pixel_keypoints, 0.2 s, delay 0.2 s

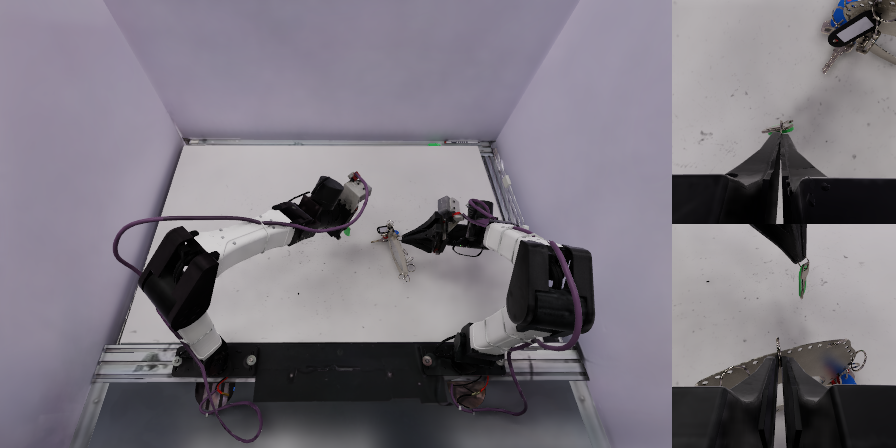R 187 36 821, -98 -11 14, 17 -81 56, 2. L 27 1 857, 56 -7 83, 66 64 -39, 3. Camera 854, 0 -52 -86

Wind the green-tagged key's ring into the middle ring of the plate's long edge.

R599525509552521511553514506 L479509543513513519511506516
